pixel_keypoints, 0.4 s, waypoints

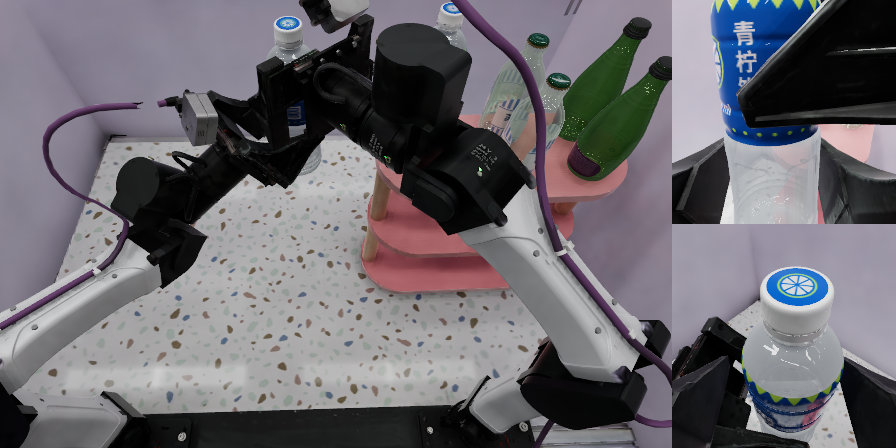R -59 -167 485, -68 -61 41, 74 -56 38, 86. L -46 -137 536, 75 -64 -14, 53 72 -46, 62. Camera 838, 2 -55 -84

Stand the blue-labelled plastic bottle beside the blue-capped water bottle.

R521366505414318504484261504 L400435500473359518458331483
